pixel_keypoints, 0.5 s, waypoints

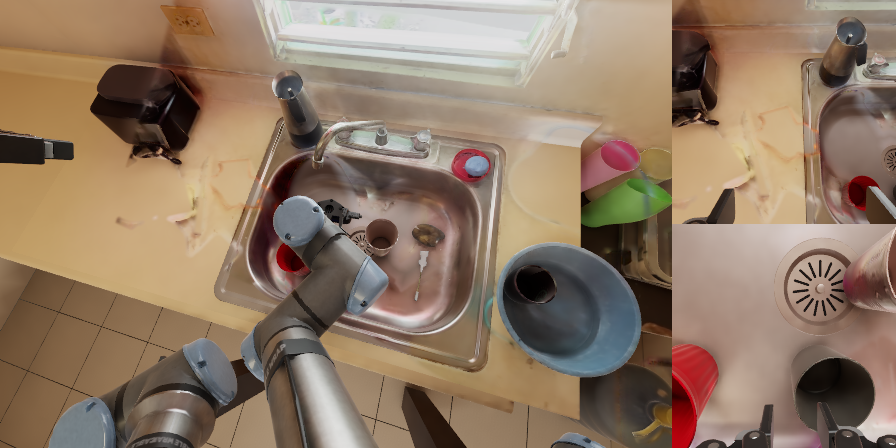R -6 99 711, 17 34 92, 95 19 -24, 33. L -359 -97 353, 22 -16 96, 96 20 -18, 88. Camera 823, -12 -33 -94

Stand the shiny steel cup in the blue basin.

R494552582494565568510571571
